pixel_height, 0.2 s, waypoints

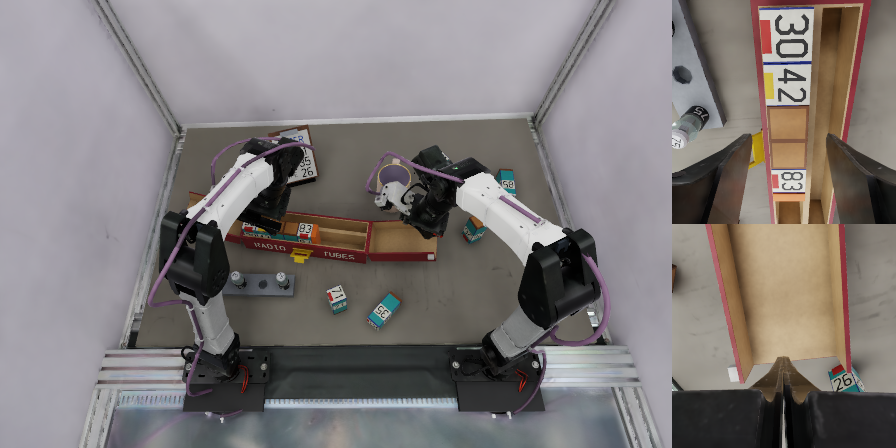R 174 838 435, -27 96 7, 31 2 95, 0. L -190 836 482, -36 93 7, 17 0 99, 61. Camera 965, -4 87 49, 100 5 0

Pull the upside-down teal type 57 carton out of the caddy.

R425234126499500500500 L276228087500500501501
